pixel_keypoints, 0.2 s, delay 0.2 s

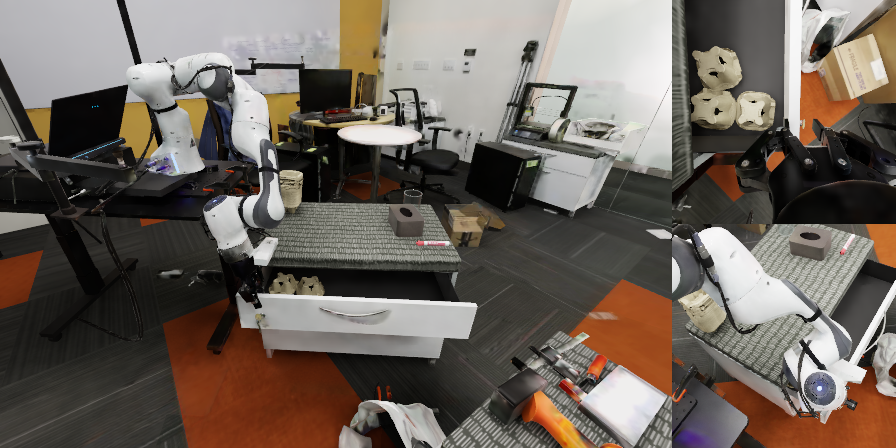R -242 242 939, 26 88 39, -4 42 -91, 46. Camera 598, 0 -88 -47

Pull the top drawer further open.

R404591438423630434417649439
